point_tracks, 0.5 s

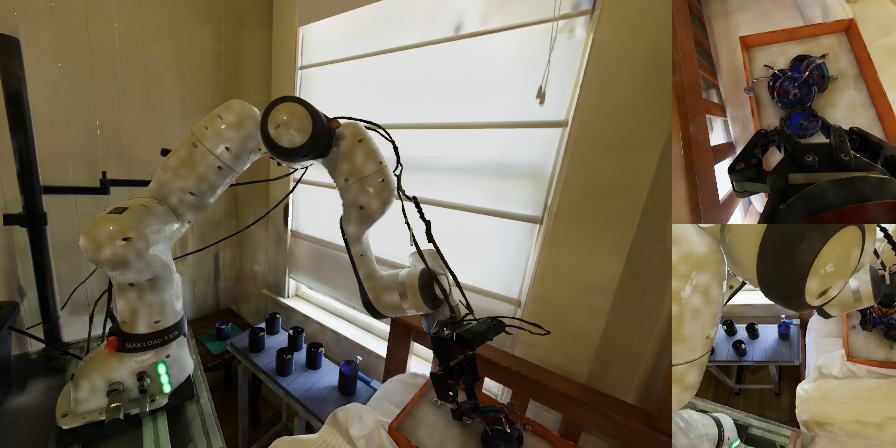R 279 398 587, 20 96 -19, -81 5 -58, 61. Camera 556, 7 -97 -22
0: (449.8, 350.5, 0.609)
1: (475.1, 400.8, 0.610)
2: (455.0, 417.8, 0.563)

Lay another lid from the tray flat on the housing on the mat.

0: (449.0, 349.7, 0.609)
1: (469.5, 404.0, 0.599)
2: (459.4, 412.5, 0.575)
